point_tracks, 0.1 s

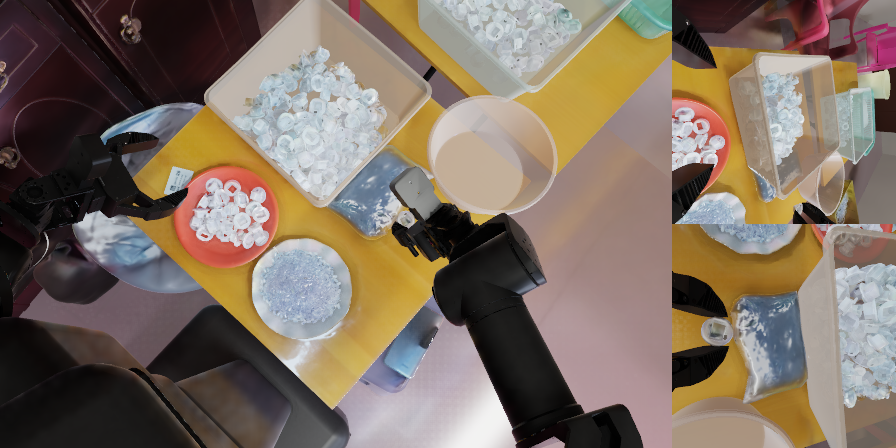R 129 -4 985, -26 -13 96, 75 -66 11, 32. L -261 -97 910, 68 -32 66, 53 83 -14, 94. Camera 1071, 0 -18 -98
0: (437.3, 231.4, 0.870)
1: (397.6, 231.0, 0.982)
2: (418.6, 212.1, 0.988)
10: (109.9, 185.0, 0.831)
11: (195.9, 193.7, 0.902)
12: (161.9, 137.3, 0.918)

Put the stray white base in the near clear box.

0: (434.7, 224.1, 0.812)
1: (398.1, 217.7, 0.926)
2: (414.8, 202.5, 0.927)
